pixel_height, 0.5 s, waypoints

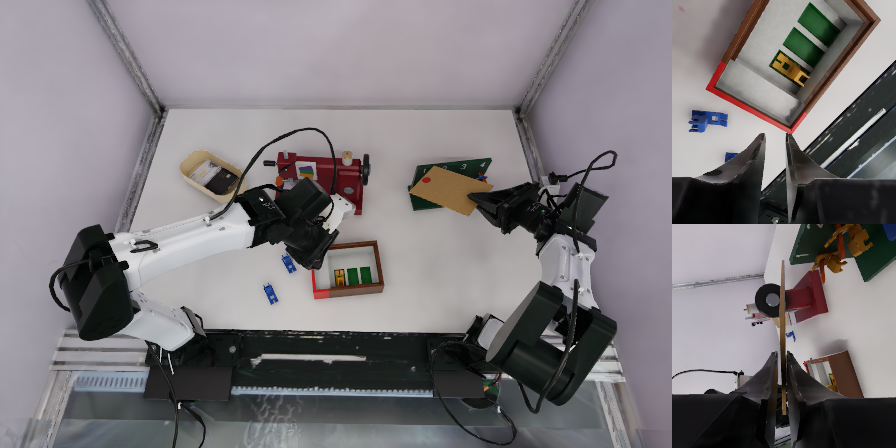R 295 677 431, -51 33 79, 24 94 -23, 3. L -54 747 322, 41 90 16, 64 -16 -75, 14. Camera 874, -1 88 48, 100 1 0

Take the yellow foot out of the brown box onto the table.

R483193212503502500497 L326265107475450520509
